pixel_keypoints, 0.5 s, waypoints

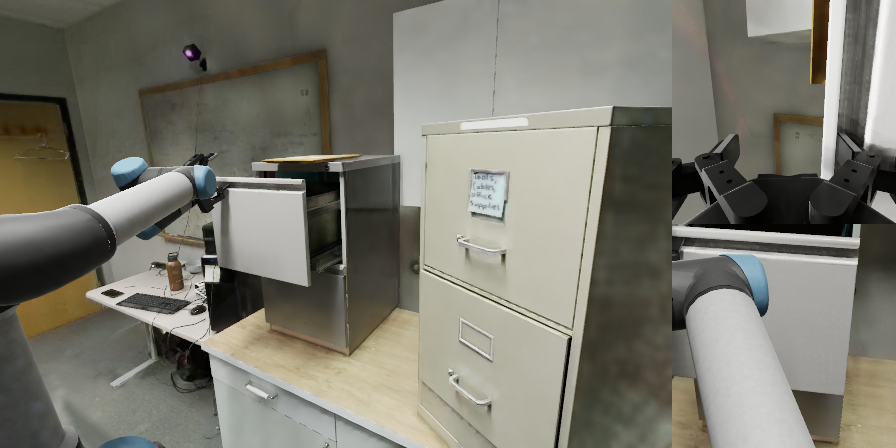R -344 -164 1041, 47 -60 65, 26 80 54, 85. Camera 739, -4 -97 -23

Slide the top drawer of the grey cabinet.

R342453460364395461381443464
